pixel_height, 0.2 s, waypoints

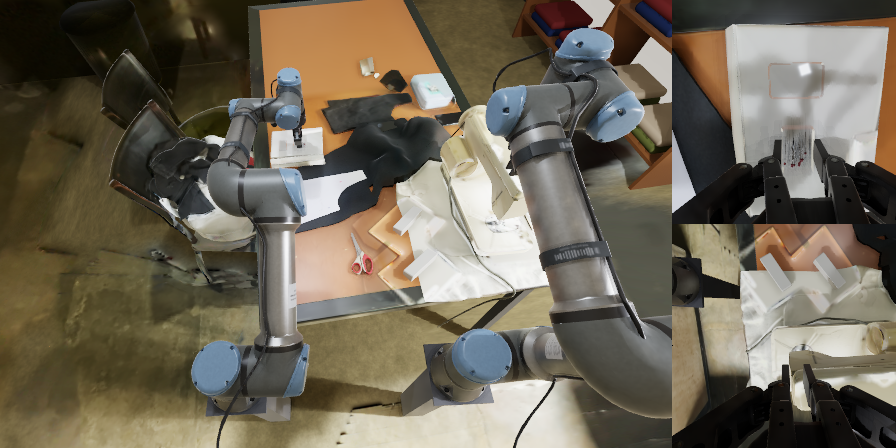R 418 654 578, -1 100 0, -11 0 99, 15. L -162 1004 1038, 0 100 9, -8 -9 99, 32. Camera 1074, -1 84 54, 100 2 0

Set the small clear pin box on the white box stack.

R514168419500500500501 L299142070500500500487
